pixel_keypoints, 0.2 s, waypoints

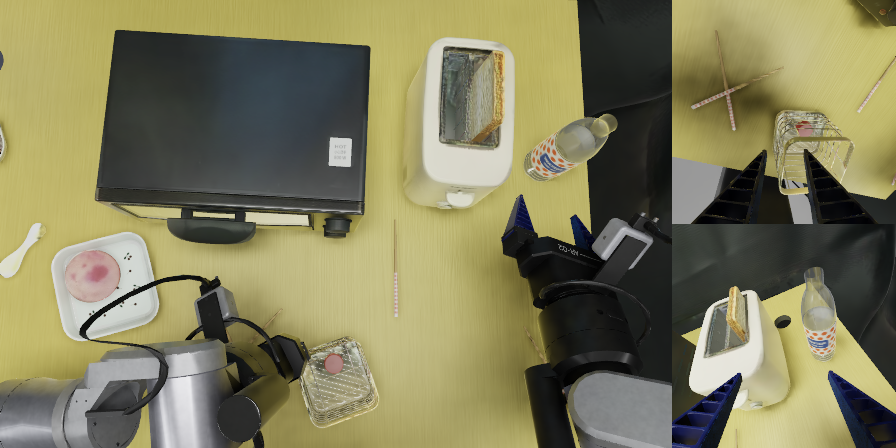R 279 -17 687, 8 -78 62, 92 29 25, 85. L -76 184 708, 14 6 99, 87 -48 -9, 39. Camera 872, 4 -15 -99

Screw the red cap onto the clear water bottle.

R735594520683460512751491511 L428736500468691501434720499
